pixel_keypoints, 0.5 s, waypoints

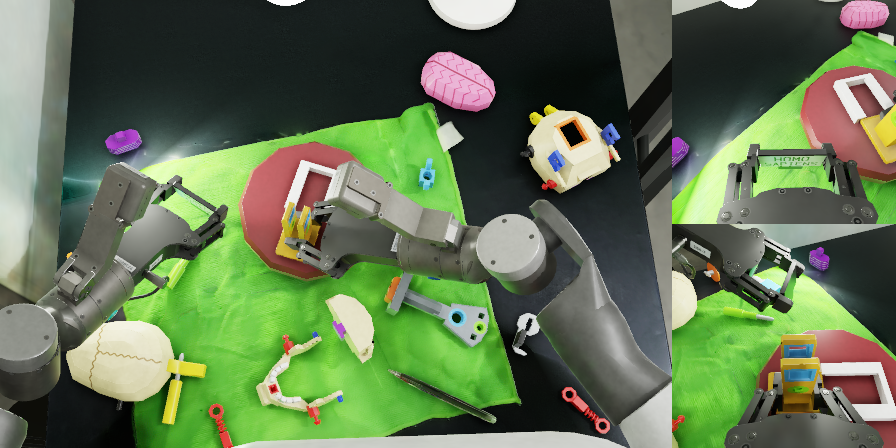R -41 8 881, -83 -10 54, 30 -91 29, 24. L -158 -27 878, 48 -56 68, 84 52 -17, 57. Camera 891, 0 -31 -95

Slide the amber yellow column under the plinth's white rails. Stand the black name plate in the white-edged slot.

R559518504464514507469489499 L292558500374477504349453496
